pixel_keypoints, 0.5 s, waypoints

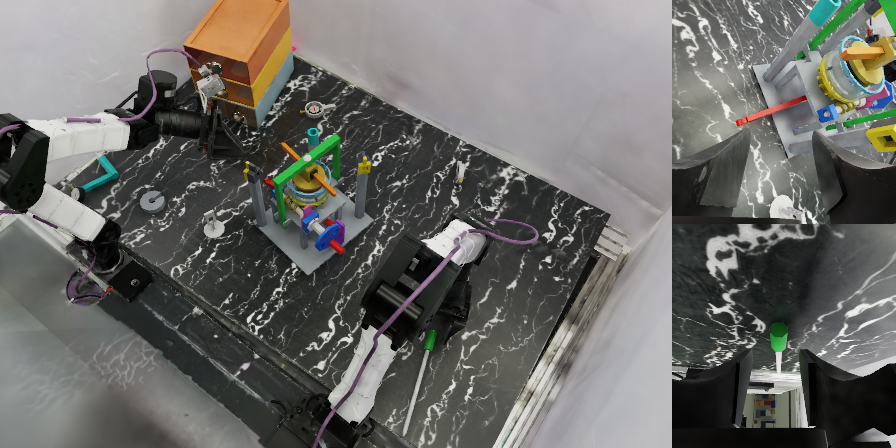R 195 212 1132, -9 71 70, 95 28 -17, 47. L -207 -165 1212, 93 8 35, 28 44 -85, 60. Camera 1105, 1 -53 -85

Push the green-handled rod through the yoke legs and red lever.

R609612517578657517613674516 L346374500406393502401377498
